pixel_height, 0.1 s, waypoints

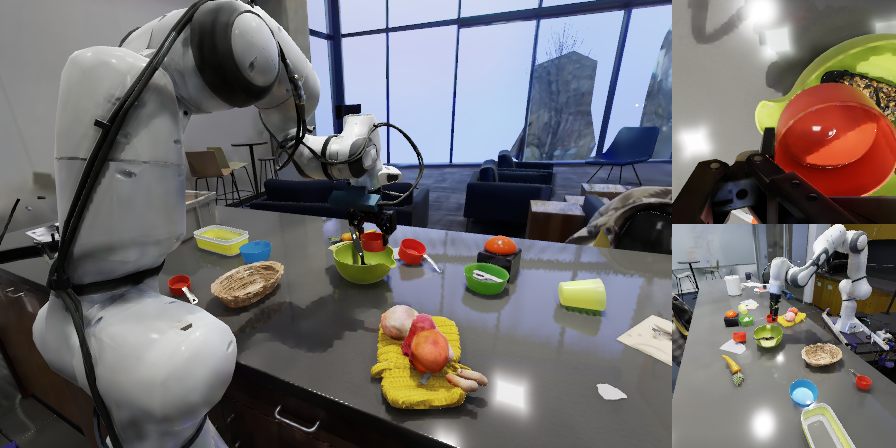R 87 349 849, 10 99 13, -81 0 59, 73. Camera 504, -2 33 95, 100 6 0

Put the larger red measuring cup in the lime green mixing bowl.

R360242144503485497460
